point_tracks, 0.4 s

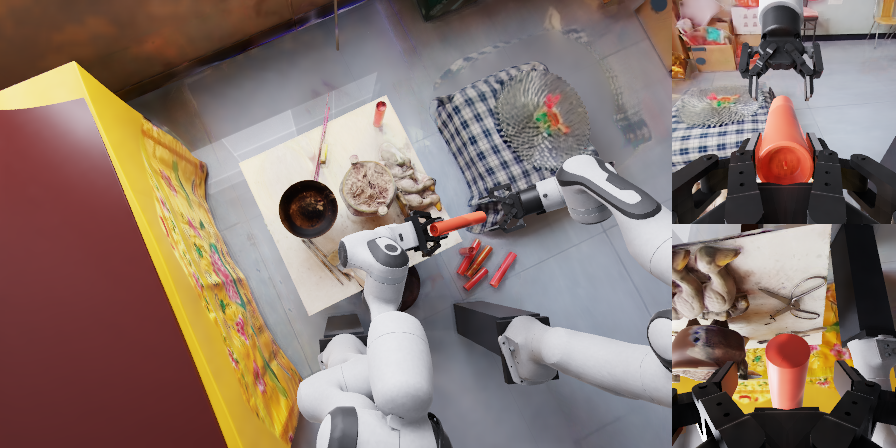R 454 -27 1105, -81 30 49, 28 95 -13, 79. L 300 13 1045, 87 -19 46, 27 95 -13, 36. Camera 1285, -1 -12 -99
0: (527.1, 201.9, 1.046)
1: (479.5, 199.8, 1.112)
2: (490.1, 230.4, 1.099)
10: (407.9, 236.9, 0.990)
11: (443.2, 237.8, 1.041)
12: (437.2, 219.1, 1.049)

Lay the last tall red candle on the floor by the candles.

0: (518.7, 205.8, 1.060)
1: (472.5, 204.2, 1.125)
2: (482.0, 232.4, 1.113)
10: (407.9, 236.9, 0.990)
11: (441.3, 231.8, 1.044)
12: (439.1, 225.1, 1.046)
